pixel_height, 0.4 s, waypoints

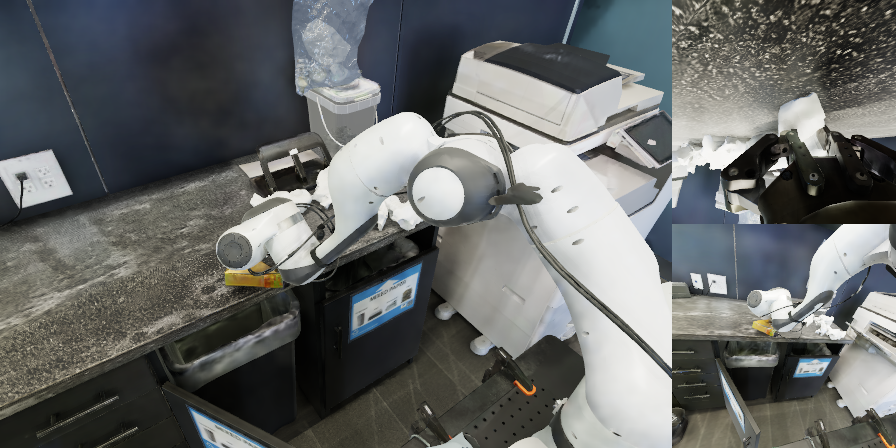R -189 714 837, -1 60 80, -100 -4 2, 31. Camera 737, 0 62 78, 100 -1 0

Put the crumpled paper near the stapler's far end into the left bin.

R263229061500500500469
